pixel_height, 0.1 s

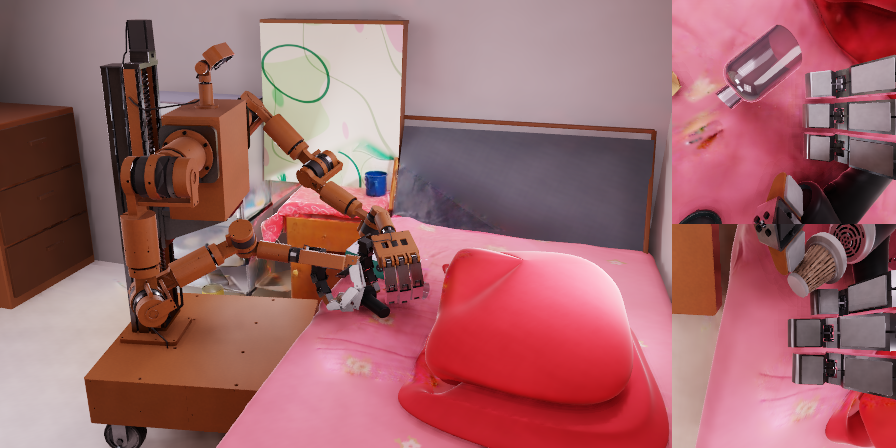R -3 823 1590, -21 96 -18, -51 4 86, 18, tips -137 -54 129, -138 -96 121, -91 -103 116, -71 -129 105. L 141 833 1679, -6 97 25, 81 19 -56, 35, tips -134 63 125, -131 103 125, -107 130 125, -83 154 113. Camera 860, 0 34 94, 100 0 0

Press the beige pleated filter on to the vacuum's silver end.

R334305037500500500499t501500500i500500500m500500500r499499500 L384294027500500500499t500500500m500500500r500500500
